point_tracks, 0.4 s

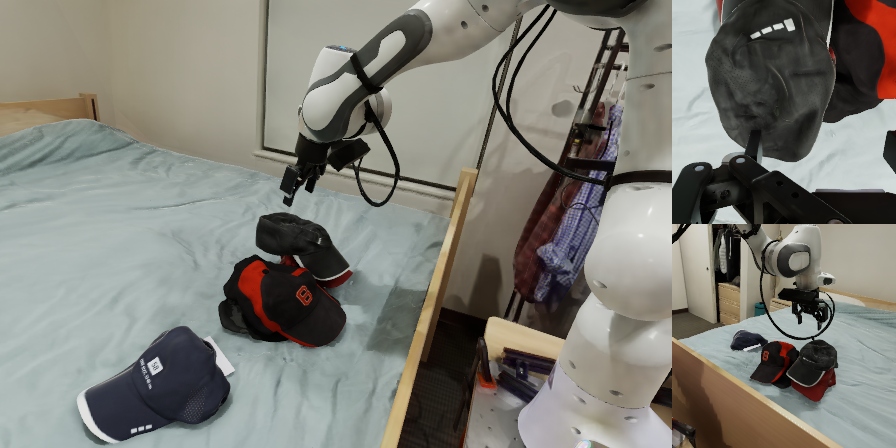R -89 -62 915, -30 77 57, -47 40 -78, 87. Camera 578, 10 -90 -42
0: (311.4, 153.9, 0.846)
1: (310.2, 190.4, 0.957)
2: (285.1, 206.2, 0.873)

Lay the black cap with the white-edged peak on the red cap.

0: (310.8, 154.6, 0.848)
1: (309.7, 191.1, 0.958)
2: (284.6, 206.9, 0.874)
